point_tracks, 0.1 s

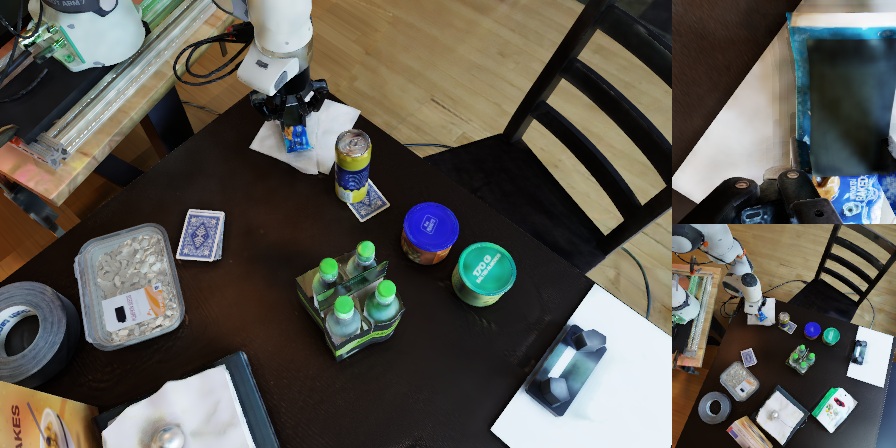R -82 -192 945, -1 45 89, 97 -21 12, 36. Camera 774, 0 -46 -89
0: (288.0, 77.3, 0.838)
1: (278.0, 125.5, 0.942)
2: (307.1, 119.9, 0.948)

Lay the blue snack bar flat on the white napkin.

0: (287.7, 79.8, 0.838)
1: (279.0, 128.3, 0.941)
2: (307.8, 122.7, 0.947)
